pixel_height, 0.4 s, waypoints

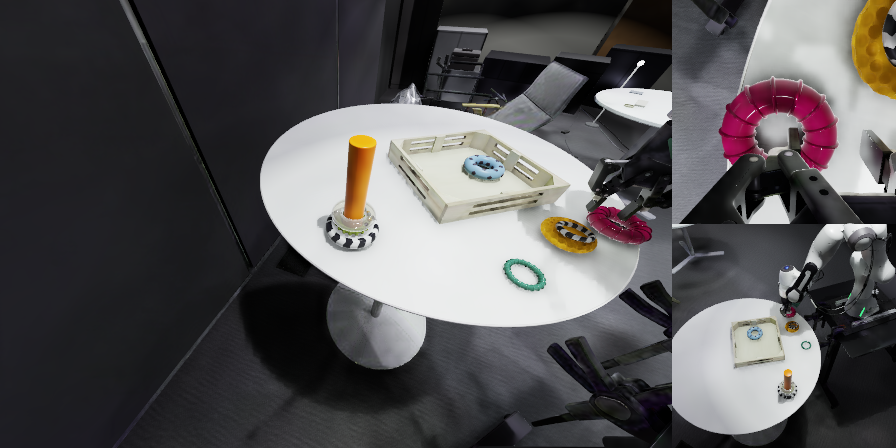R 546 308 342, -2 100 -1, -90 -1 44, 50. Camera 350, 1 72 69, 100 -1 0

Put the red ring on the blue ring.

R601214025501499498499
